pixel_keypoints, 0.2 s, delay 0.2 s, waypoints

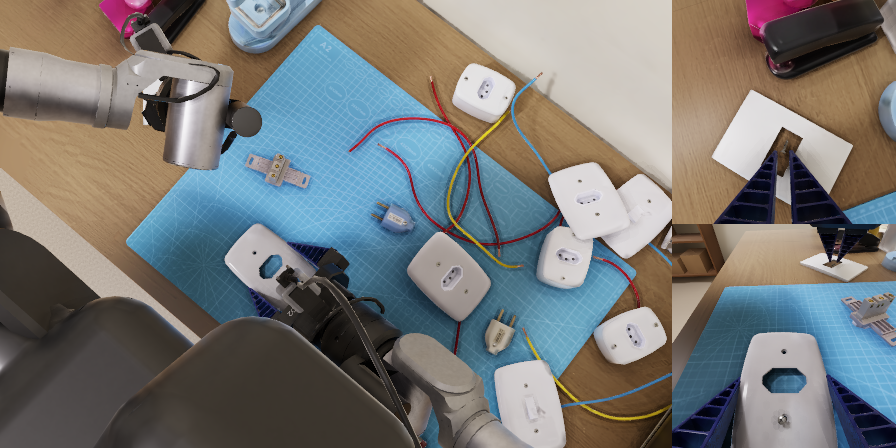R -91 64 1123, -69 -49 54, 64 -76 13, 84. L -225 -193 1156, -26 -27 93, 85 -52 9, 14. Camera 1127, 0 -18 -98

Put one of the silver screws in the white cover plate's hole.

R493634500418601501456532499 L355320488356298489339313489
